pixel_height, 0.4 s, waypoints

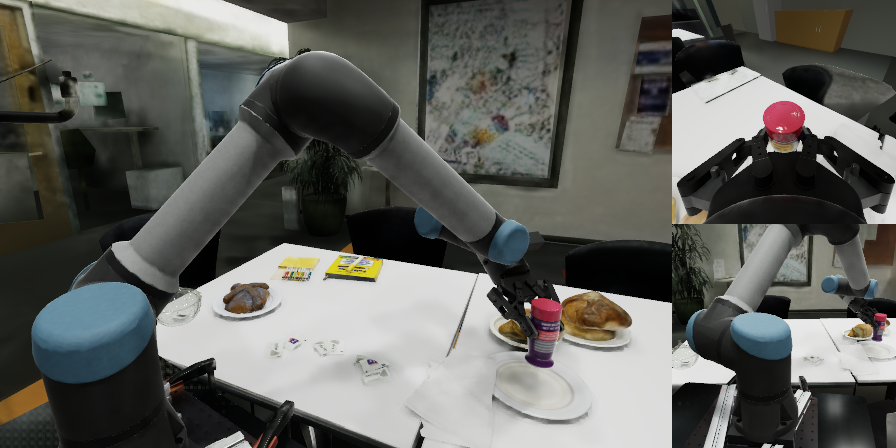R 368 385 622, 24 57 -79, -96 0 -29, 47. Camera 512, -1 28 96, 100 2 0

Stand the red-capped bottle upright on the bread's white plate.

R540343093500500500460
